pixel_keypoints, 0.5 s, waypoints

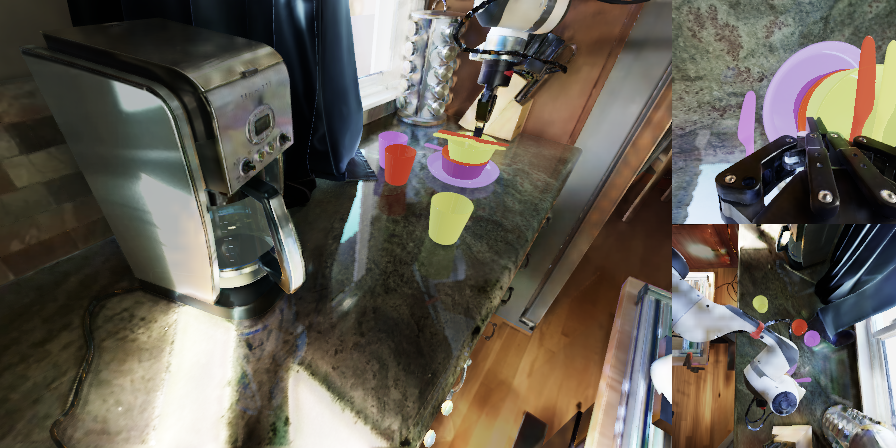R 375 -241 857, -13 91 40, -52 28 -80, 2. Camera 420, 2 -79 -61

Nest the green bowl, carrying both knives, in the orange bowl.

R652303519637373516636374524
